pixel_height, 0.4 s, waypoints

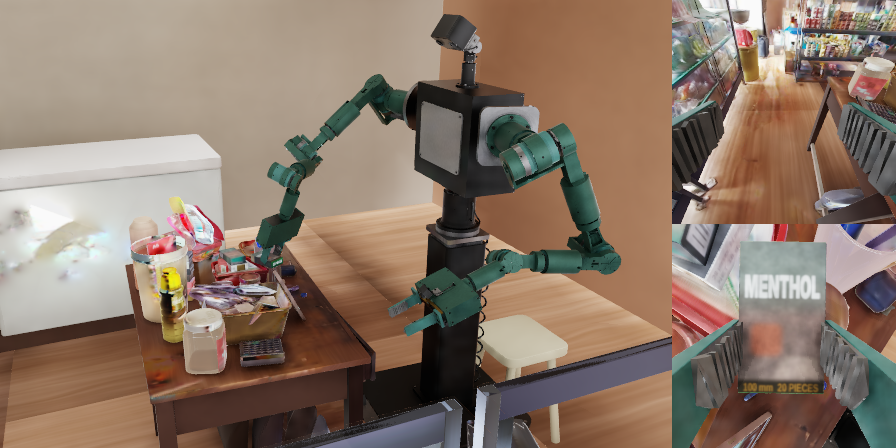R -213 803 1892, -32 91 25, 62 0 78, 49. L 151 700 1278, -89 35 -30, -33 -2 94, 80. Camera 948, 0 34 94, 100 0 0

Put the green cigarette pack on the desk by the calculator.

R297235249500467501496 L402320248500500500500
